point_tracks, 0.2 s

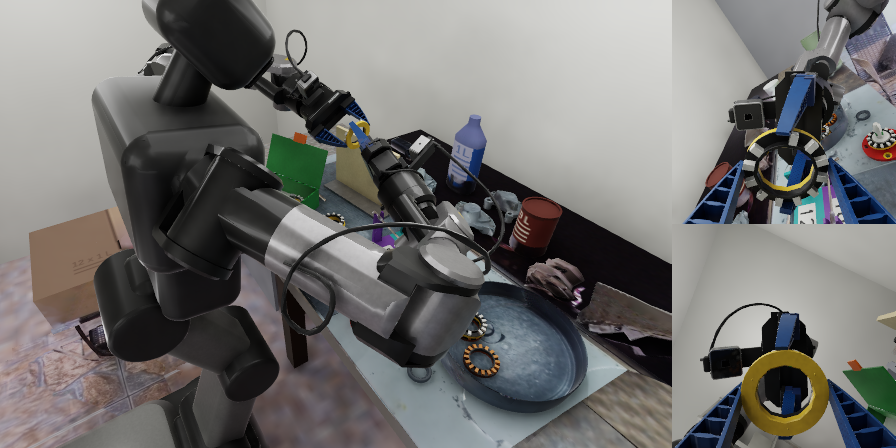R 45 -185 856, -44 -74 51, 30 41 86, 64. L 39 -194 863, 61 56 -57, -71 70 -8, 64. Camera 659, 0 -79 -62
0: (385.4, 175.5, 0.795)
1: (352.0, 124.5, 0.819)
2: (362.1, 148.1, 0.892)
10: (321.4, 110.8, 0.931)
11: (340.4, 146.4, 0.859)
12: (368.2, 119.9, 0.866)

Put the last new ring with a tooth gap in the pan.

0: (385.3, 175.5, 0.795)
1: (352.6, 126.1, 0.824)
2: (361.4, 146.7, 0.887)
10: (321.0, 110.8, 0.931)
11: (337.6, 148.7, 0.859)
12: (370.1, 117.8, 0.867)
